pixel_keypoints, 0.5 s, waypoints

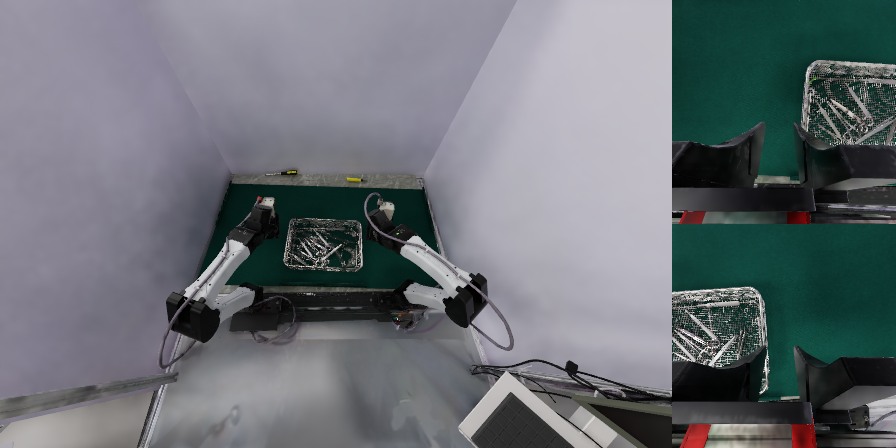R 164 38 901, 2 -23 97, 99 11 1, 41. L -271 26 901, -4 -23 97, 100 0 4, 41. Camera 965, 3 -51 -86

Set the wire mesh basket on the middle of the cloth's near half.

R546527495531515497549517496 L426523488446512490428511492
